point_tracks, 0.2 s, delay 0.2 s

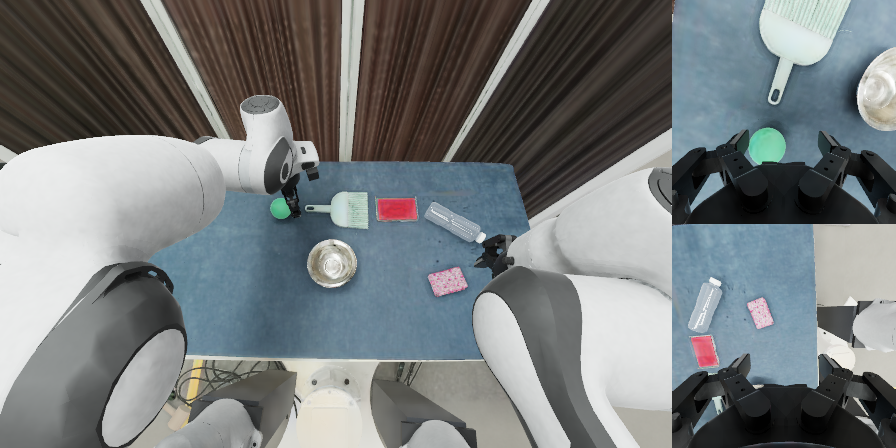R 259 117 493, 1 41 91, -9 91 -40, 85. L -120 -63 794, 5 47 88, 29 84 -46, 85. Camera 800, -1 -38 -92
0: (525.0, 273.8, 0.384)
1: (480.1, 261.6, 0.514)
2: (487.3, 321.9, 0.472)
10: (284.5, 175.4, 0.688)
11: (297.7, 217.2, 0.769)
12: (289.4, 187.4, 0.818)

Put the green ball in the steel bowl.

10: (271.2, 174.6, 0.671)
11: (284.3, 215.6, 0.760)
12: (277.6, 183.5, 0.801)
